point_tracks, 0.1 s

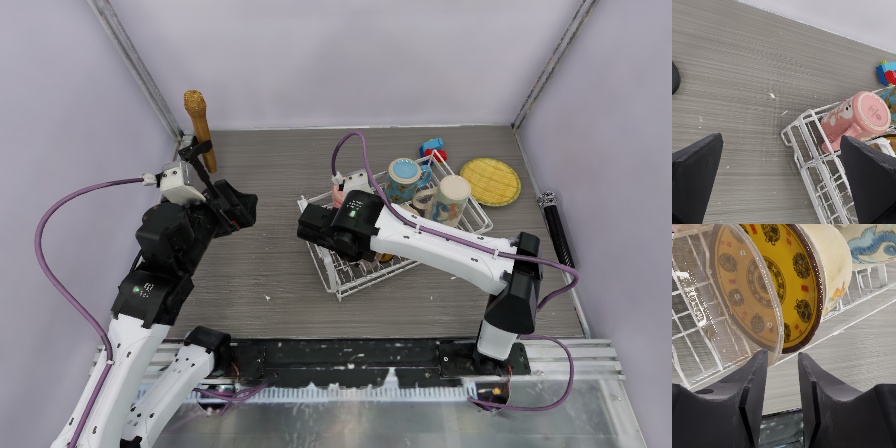R 93 24 726, 31 -23 92, 90 -24 -36, 24. L -210 -45 685, 14 -71 69, 91 -18 -37, 89. Camera 856, -2 -49 -87
0: (366.9, 252.5, 0.616)
1: (369.7, 237.7, 0.734)
2: (389.3, 233.0, 0.718)
10: (208.5, 246.6, 0.602)
11: (254.5, 196.1, 0.665)
12: (211.5, 207.2, 0.705)

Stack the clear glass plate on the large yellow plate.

0: (371.0, 249.3, 0.626)
1: (369.9, 236.8, 0.746)
2: (390.1, 232.0, 0.732)
10: (208.5, 246.6, 0.602)
11: (254.5, 196.1, 0.664)
12: (211.5, 207.2, 0.705)
